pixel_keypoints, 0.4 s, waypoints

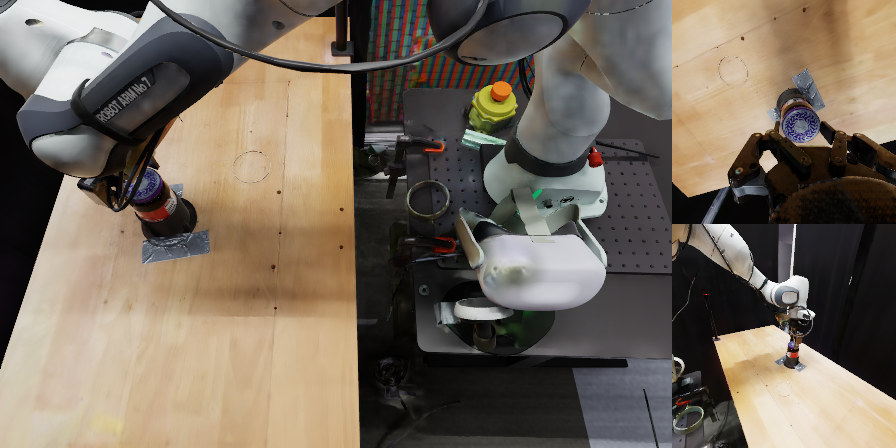R -325 -66 719, 2 44 90, -36 84 -40, 74. Camera 743, -1 -45 -89

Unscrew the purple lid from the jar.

R274376506315426491300459517
